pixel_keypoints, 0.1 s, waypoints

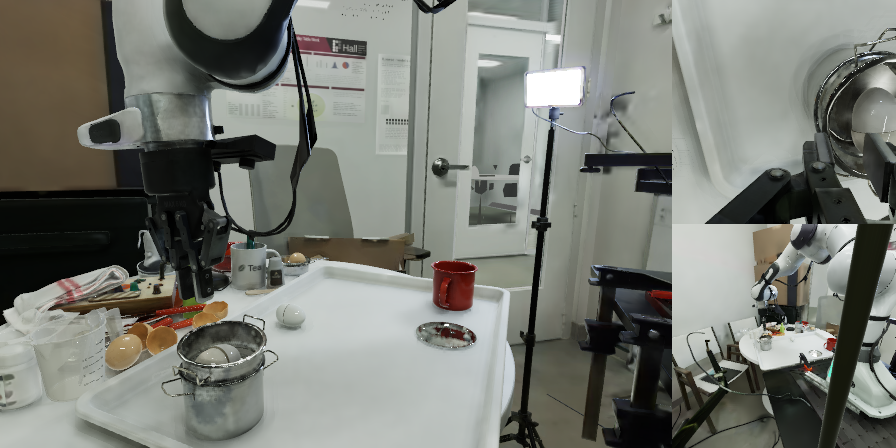R -165 77 467, 9 98 16, 82 2 -57, 25. Camera 309, 0 -99 -17

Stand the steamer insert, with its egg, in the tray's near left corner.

R344491509348636506370644513
